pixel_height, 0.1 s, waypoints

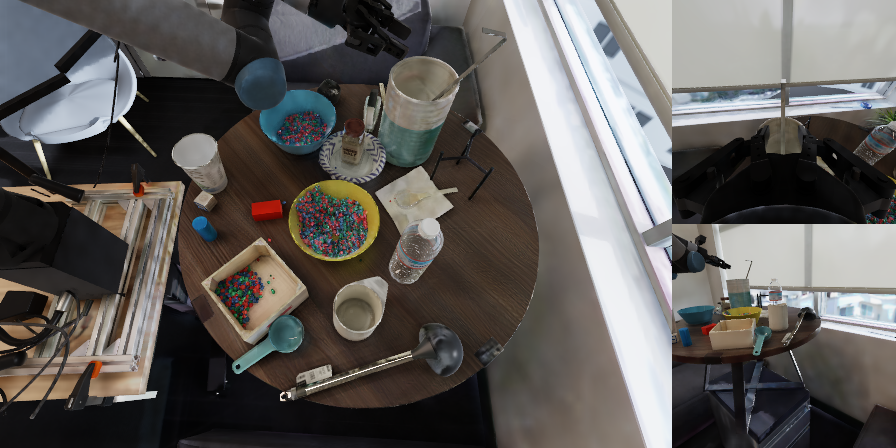R 107 344 523, 89 41 -18, -20 -1 -98, 45. Camera 607, 0 89 45, 100 0 0

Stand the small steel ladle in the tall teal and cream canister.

R399038266501500500501
